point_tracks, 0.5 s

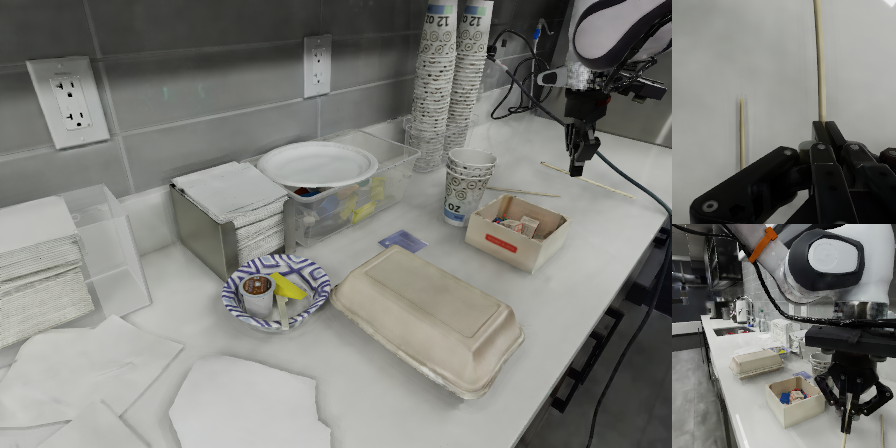R 496 -111 823, 14 87 47, -19 49 -85, 5. Camera 422, 4 -85 -53
0: (584.8, 111.8, 0.767)
1: (574.0, 167.9, 0.834)
2: (577.8, 172.4, 0.813)

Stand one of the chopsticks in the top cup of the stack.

0: (608.8, 52.9, 0.644)
1: (555.6, 117.3, 0.716)
2: (558.8, 120.3, 0.699)
